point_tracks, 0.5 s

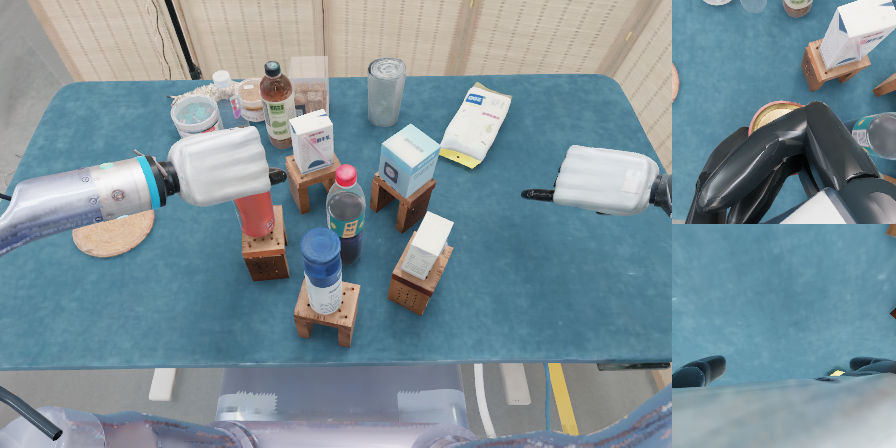R 345 -36 647, 9 30 95, -96 -22 16, 95, tips -15 76 134, -22 158 138, -27 79 86, -39 82 70, -56 79 65. L -125 -70 592, -3 4 100, 100 -9 3, 56, tips 11 91 121, 28 139 140, 30 80 88, 41 82 68, 57 79 64. Camera 712, -2 -54 -84
0: (605.7, 165.5, 0.533)
1: (606.1, 208.3, 0.637)
2: (525.7, 192.1, 0.656)
3: (-0.015, 0.076, 0.134)
4: (-0.022, 0.158, 0.138)
5: (-0.027, 0.079, 0.086)
6: (-0.039, 0.082, 0.070)
7: (-0.056, 0.079, 0.065)
10: (224.6, 155.5, 0.472)
11: (272.7, 170.7, 0.593)
12: (217.1, 175.4, 0.591)
13: (0.011, 0.091, 0.121)
14: (0.028, 0.139, 0.140)
15: (0.030, 0.080, 0.088)
16: (0.041, 0.082, 0.068)
17: (0.057, 0.079, 0.064)

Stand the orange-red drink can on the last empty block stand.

0: (605.7, 165.7, 0.533)
1: (608.1, 208.9, 0.637)
2: (523.8, 191.8, 0.656)
10: (226.0, 161.1, 0.478)
11: (282.6, 174.7, 0.600)
12: (208.2, 180.8, 0.596)
13: (0.012, 0.084, 0.127)
14: (0.027, 0.149, 0.140)
